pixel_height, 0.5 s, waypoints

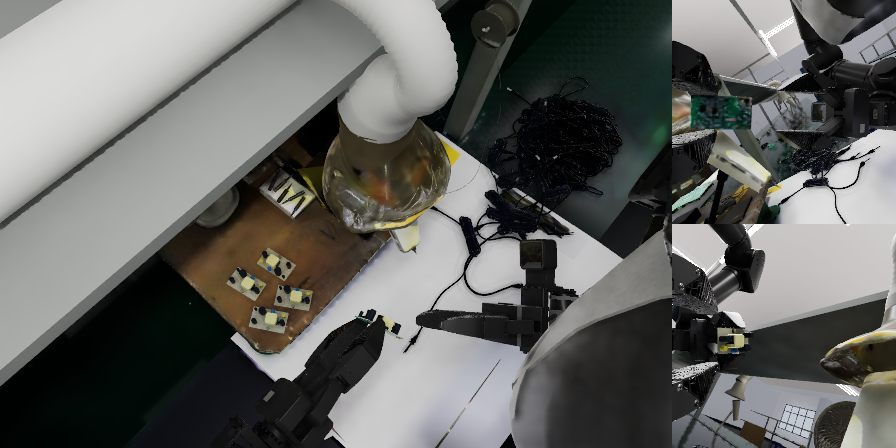R 129 635 132, -90 -44 -8, -44 85 29, 48. L 42 598 121, 65 10 75, -45 85 28, 33. Camera 855, 0 92 40, 100 0 0

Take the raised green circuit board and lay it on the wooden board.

R434323219500500500501 L380315258501501500467
